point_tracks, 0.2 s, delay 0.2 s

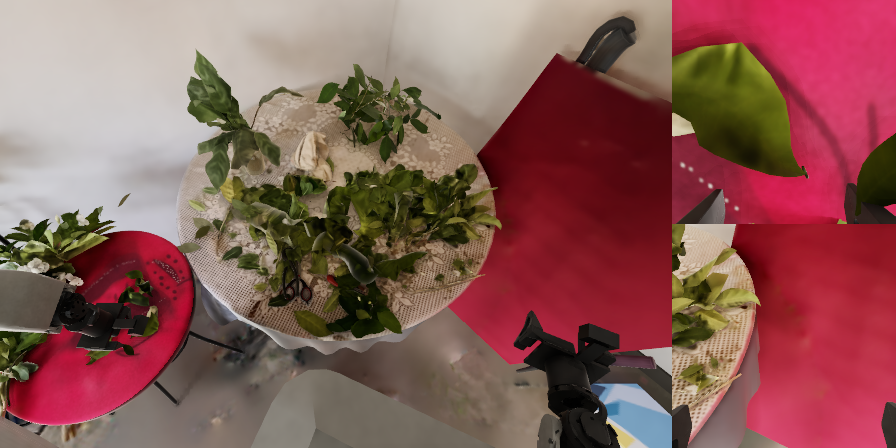R 430 200 590, 39 -52 76, 91 35 -23, 89. L -544 282 775, 3 55 84, -2 84 -55, 55. Base. Head 24 56. Camera 844, 1 -55 -84
0: (568.0, 383.0, 0.499)
1: (526.6, 314.8, 0.602)
2: (586.7, 338.4, 0.577)
10: (91.2, 320.7, 0.675)
11: (118.2, 349.2, 0.755)
12: (130.0, 319.0, 0.796)
base: (0.000, 0.000, 0.000)
head: (0.422, 0.986)

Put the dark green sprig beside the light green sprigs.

0: (568.0, 382.9, 0.499)
1: (526.6, 314.7, 0.602)
2: (586.7, 338.4, 0.577)
10: (74.4, 313.3, 0.632)
11: (104.1, 345.5, 0.710)
12: (118.3, 312.1, 0.753)
